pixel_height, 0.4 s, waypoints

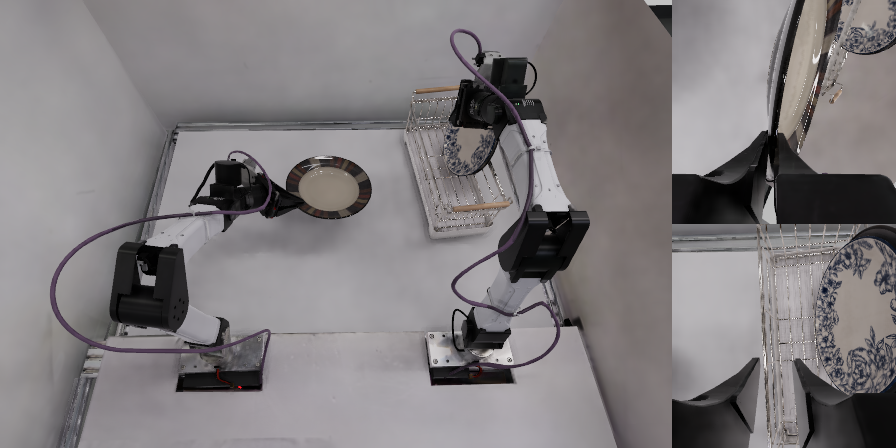R 306 662 670, -13 61 79, 99 12 7, 28. L -97 786 503, 73 49 48, 37 -87 33, 6. Camera 976, 0 87 48, 100 0 0

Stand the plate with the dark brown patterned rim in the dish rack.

R434133294491494541501 L296185228508496494494
